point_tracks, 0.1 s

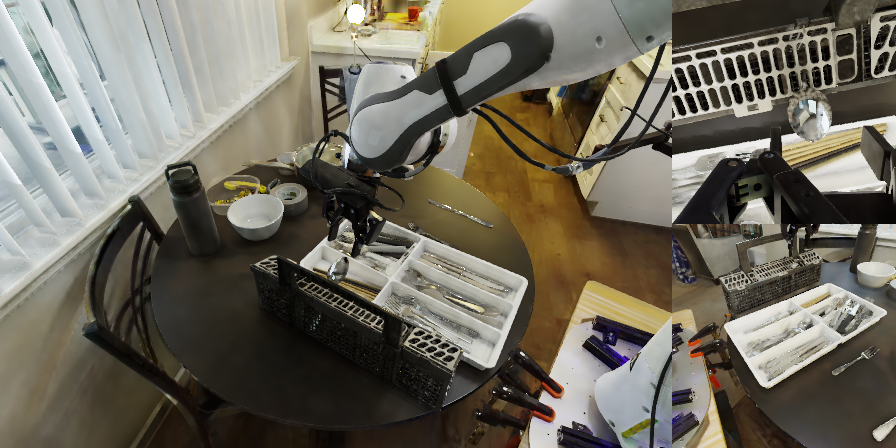R 16 42 740, -19 85 49, -72 -46 52, 60. Camera 731, -1 -77 -64
0: (356.9, 191.7, 0.682)
1: (358.6, 254.6, 0.720)
2: (329.8, 235.2, 0.761)

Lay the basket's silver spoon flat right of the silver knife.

0: (355.3, 204.3, 0.696)
1: (356.8, 265.6, 0.733)
2: (328.1, 246.3, 0.773)
